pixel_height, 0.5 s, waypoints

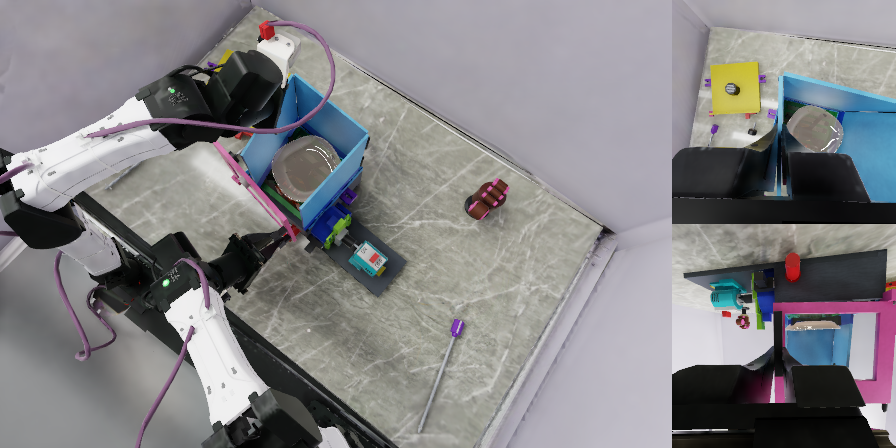R -122 714 148, 51 72 46, -67 0 74, 12. L -114 619 387, 32 66 68, 88 6 -47, 5. Camera 883, 0 97 25, 100 0 0

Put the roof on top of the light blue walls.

R275241169500500500488 L273105264500517501495
